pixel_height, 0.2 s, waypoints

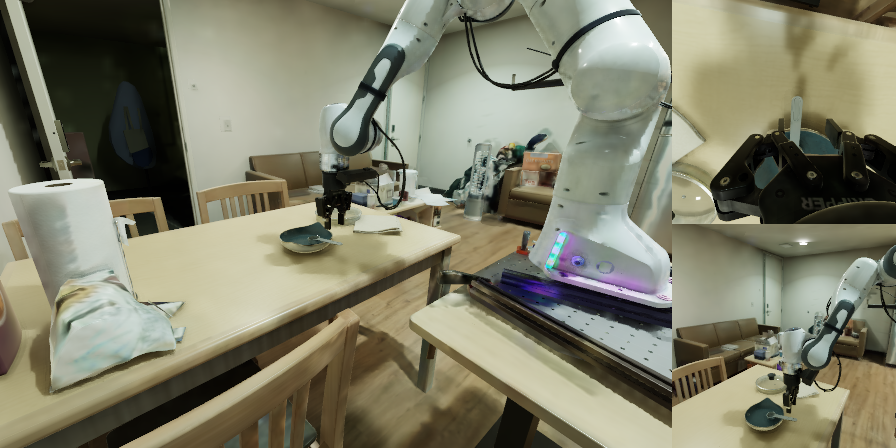R -4 301 863, 0 100 -3, -67 -2 -74, 57. Camera 406, 0 33 94, 100 0 0

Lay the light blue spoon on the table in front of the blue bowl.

R333224105503500500501
